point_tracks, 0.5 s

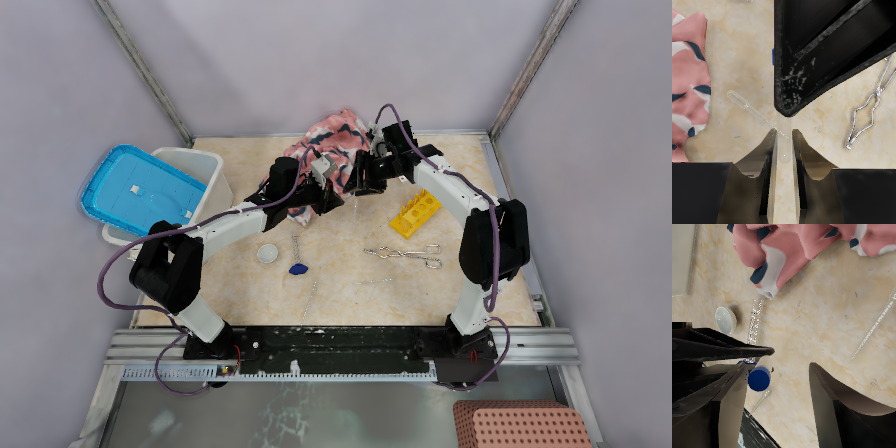R 48 -96 843, -67 8 74, 74 9 67, 44. L 10 -69 847, 85 -19 49, 48 65 -59, 10. Camera 859, -3 -48 -87
0: (387.4, 181.8, 0.754)
1: (344.8, 187.5, 0.821)
2: (360.9, 191.3, 0.864)
10: (300.6, 206.1, 0.788)
11: (342.1, 202.7, 0.838)
12: (336.8, 196.2, 0.856)

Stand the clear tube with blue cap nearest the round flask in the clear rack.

0: (385.6, 181.0, 0.755)
1: (342.6, 186.8, 0.819)
2: (358.6, 190.5, 0.863)
10: (300.7, 206.8, 0.789)
11: (341.2, 202.4, 0.843)
12: (337.7, 198.1, 0.854)
